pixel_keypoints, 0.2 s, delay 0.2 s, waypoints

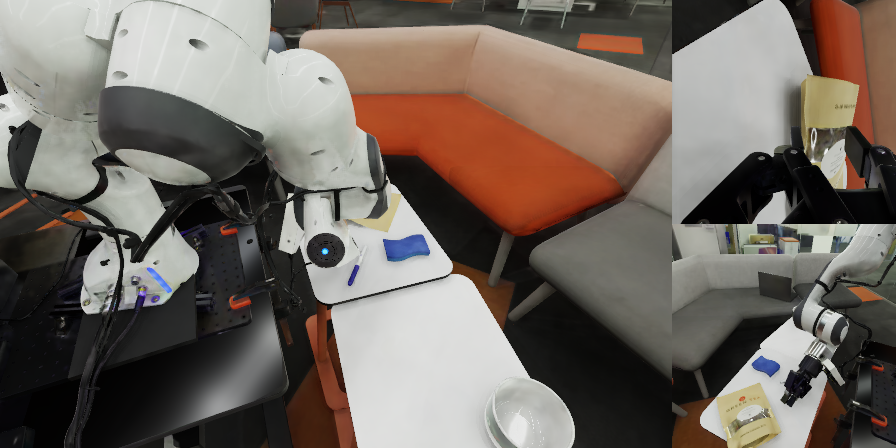R -19 -28 938, -1 -22 98, 20 -96 -21, 38. Camera 699, -5 -72 -69

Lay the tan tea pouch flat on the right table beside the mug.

R488496515486495513491465511
